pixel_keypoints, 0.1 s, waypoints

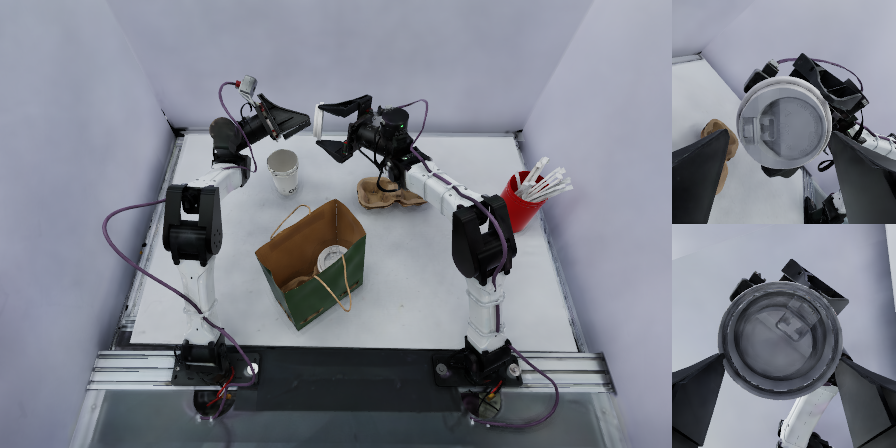R -30 -237 924, -80 -46 37, -10 72 69, 90. L -79 -254 934, 87 -49 -1, 5 11 -99, 86. Camera 965, -1 -52 -86

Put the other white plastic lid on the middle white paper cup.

R529382499489323502486380497 L425380497467337493468348501
